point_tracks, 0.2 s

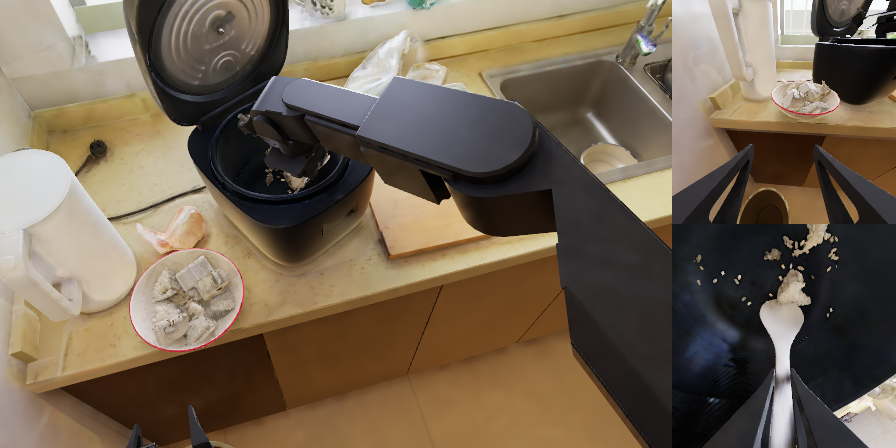R -37 -89 800, 23 40 89, 46 -85 27, 16. L -227 267 643, -33 -63 70, 94 -28 20, 68. Camera 773, 0 -56 -83
0: (290.8, 128.7, 0.693)
1: (308.4, 179.5, 0.795)
2: (318.6, 161.7, 0.805)
10: (174.0, 519.8, 0.558)
11: (198.1, 412.7, 0.651)
12: (131.4, 436.4, 0.634)

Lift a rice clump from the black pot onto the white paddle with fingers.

0: (299.4, 123.2, 0.693)
1: (315.3, 170.0, 0.798)
2: (321.0, 160.2, 0.804)
10: (174.0, 519.7, 0.558)
11: (198.1, 412.5, 0.651)
12: (131.3, 436.3, 0.634)
